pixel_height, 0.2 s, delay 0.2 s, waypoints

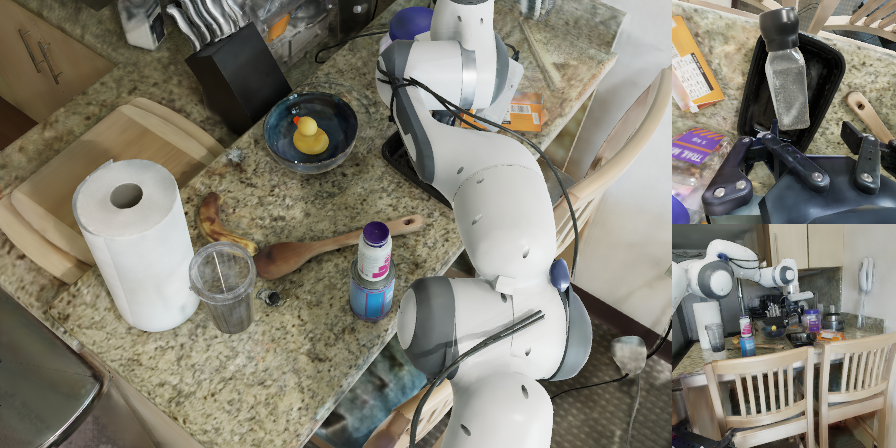R 184 996 872, 1 100 6, -44 6 -90, 78. Camera 1124, 0 82 57, 100 0 0

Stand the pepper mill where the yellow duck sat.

R468142126494481495499
